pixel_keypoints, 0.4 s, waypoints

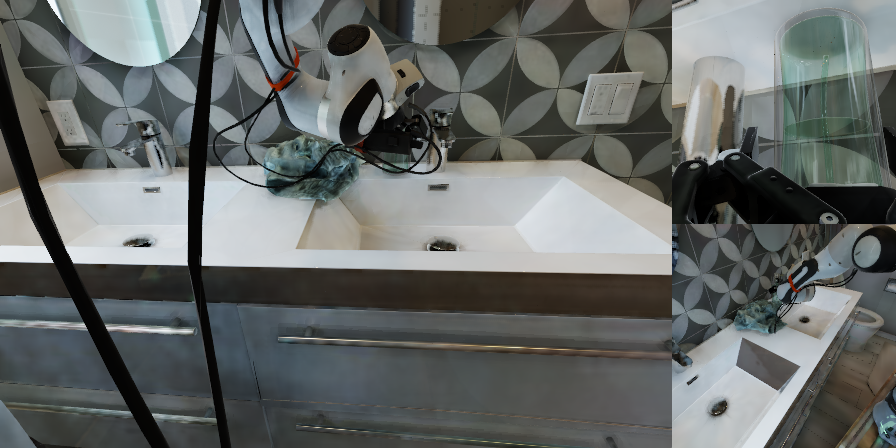R 156 -204 808, 40 24 88, -88 -19 45, 88. Camera 270, -5 -89 -45

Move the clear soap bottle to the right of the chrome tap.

R548337506571377521550376490
